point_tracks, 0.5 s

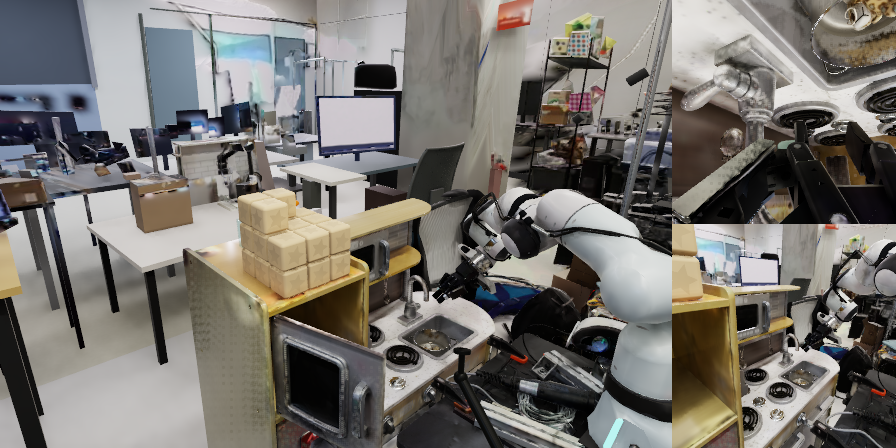R 363 263 1516, -74 67 5, 19 27 -94, 34. Camera 863, 0 -95 -33
0: (463.5, 275.4, 1.510)
1: (435.0, 294.6, 1.541)
2: (441.3, 301.2, 1.490)

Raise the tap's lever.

0: (456.9, 278.5, 1.559)
1: (430.4, 291.8, 1.629)
2: (429.9, 298.4, 1.579)
